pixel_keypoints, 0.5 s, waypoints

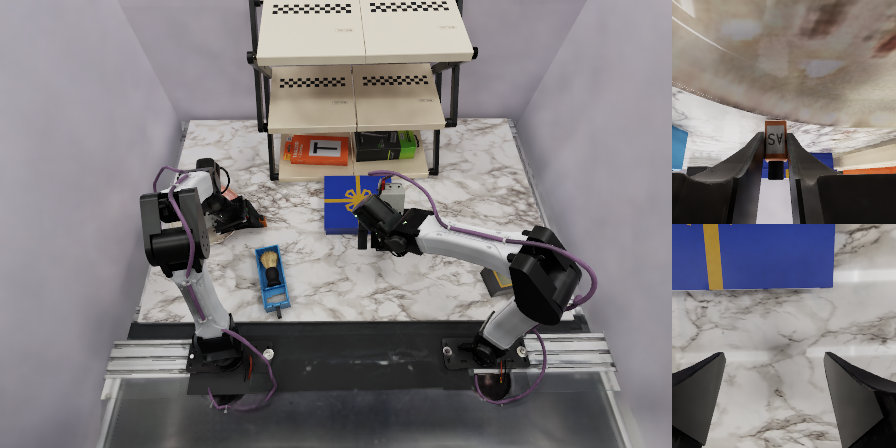R 119 39 963, -1 -13 99, 100 0 1, 79. L -225 -5 1055, 34 42 84, -21 -84 50, 17. Camera 929, 0 -51 -86

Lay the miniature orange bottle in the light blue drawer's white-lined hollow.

R552536500525523500565522500 L388468402423488402418500417
